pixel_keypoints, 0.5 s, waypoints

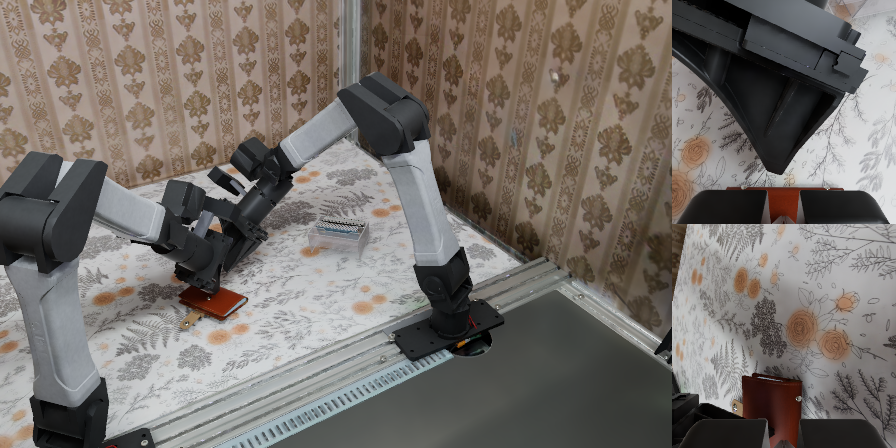R -199 79 1179, -67 74 4, 33 24 91, 0. L -223 123 1153, 32 33 89, 87 28 -42, 0. Camera 762, 0 -84 -55

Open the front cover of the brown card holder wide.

R437509509394579509399582508 L344576501383606500375601500
